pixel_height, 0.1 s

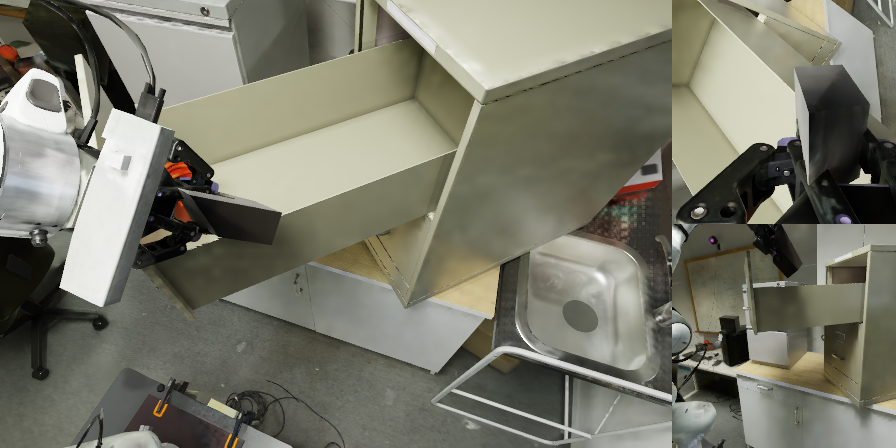R -144 371 264, 50 78 38, -38 59 -71, 36. Camera 1099, -1 83 56, 100 1 0

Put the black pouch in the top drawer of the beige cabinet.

R225175735502497497464
